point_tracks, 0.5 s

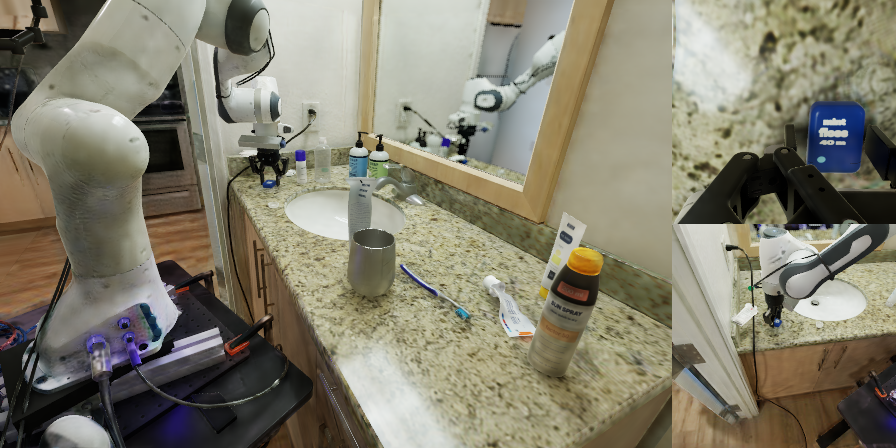R -234 -147 1178, -2 90 43, -98 -11 17, 55. Camera 392, 2 -90 -43
0: (268.1, 149.2, 1.126)
1: (280.4, 183.8, 1.171)
2: (260.4, 181.9, 1.184)

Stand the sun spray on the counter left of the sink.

0: (267.1, 138.1, 1.108)
1: (279.6, 173.6, 1.154)
2: (259.2, 171.9, 1.167)
